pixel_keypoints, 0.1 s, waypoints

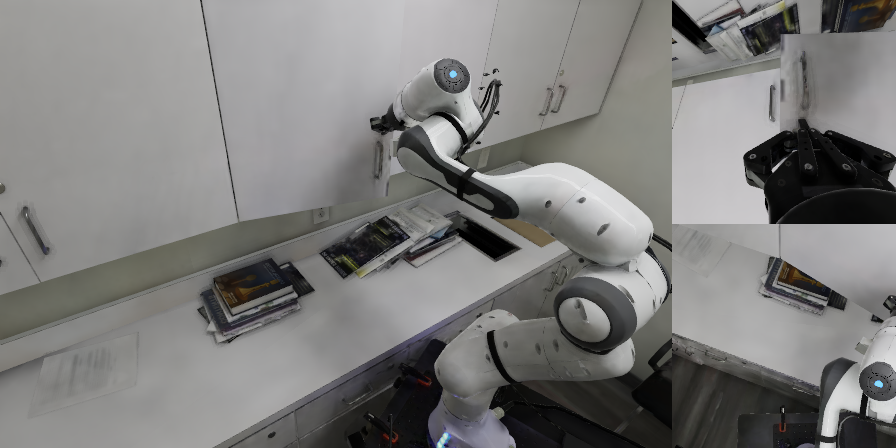R 128 -248 1013, -22 6 97, -96 15 -23, 0. Camera 1056, 0 -83 -56

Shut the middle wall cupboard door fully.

R555324534542347530535348530
